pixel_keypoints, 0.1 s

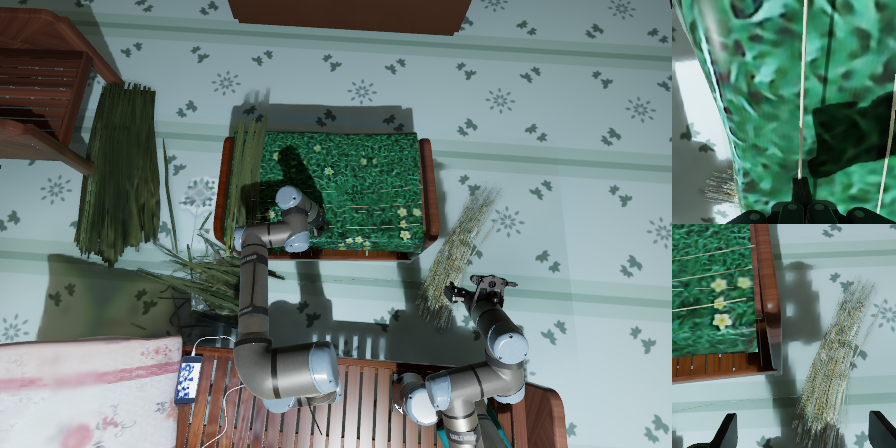R 386 183 1048, 6 -24 97, 99 10 -3, 88. L -41 6 1338, 34 28 90, 6 -96 28, 1. Camera 1497, 0 -28 -96

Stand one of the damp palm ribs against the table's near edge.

L477485485490498485489501487
